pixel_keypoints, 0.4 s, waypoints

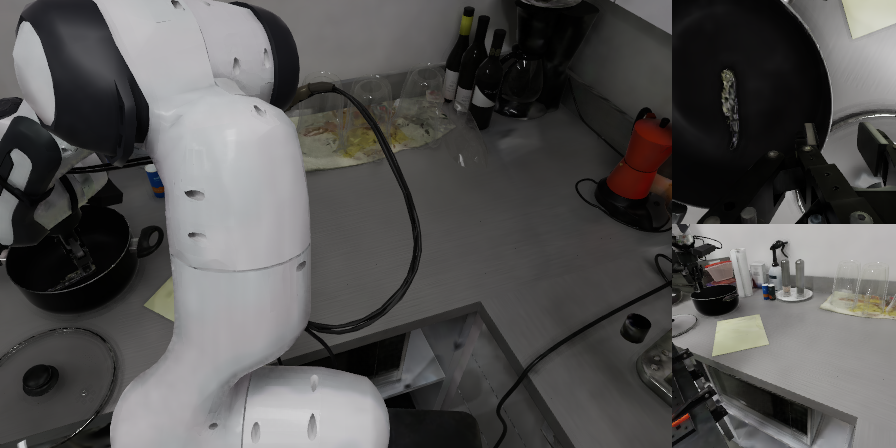R -476 71 912, -5 66 75, 66 58 -47, 35. Camera 874, 0 -69 -73

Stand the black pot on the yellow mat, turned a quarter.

R243538566258580561272609560
